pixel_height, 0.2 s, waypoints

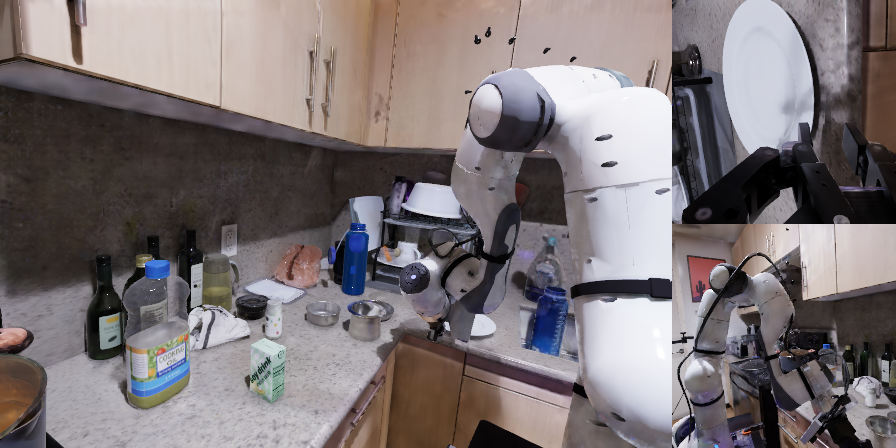R 346 415 887, 49 59 64, -34 81 -48, 30. Camera 470, 1 16 99, 100 -7 0

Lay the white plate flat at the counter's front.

R447323059506500497499
